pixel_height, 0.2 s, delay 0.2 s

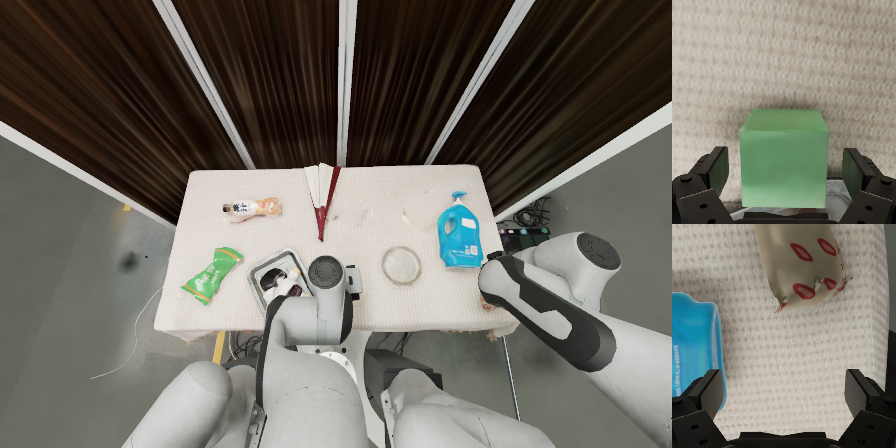R 441 723 118, 1 100 0, -6 0 -100, 76. L -15 817 102, 1 100 1, 11 0 -99, 72. Camera 861, 1 92 38, 100 -1 0

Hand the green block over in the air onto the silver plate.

R482279143508492508500 L329292044500500500460
